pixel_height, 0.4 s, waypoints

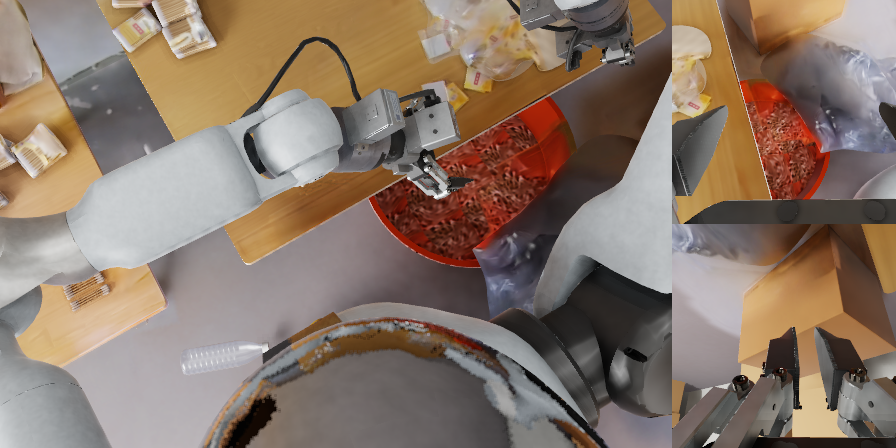R 463 853 448, 61 79 0, 3 -3 100, 14. L 179 793 279, 77 62 17, 21 1 -98, 98. Camera 1006, 0 98 21, 100 0 0

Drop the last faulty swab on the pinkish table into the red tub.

done
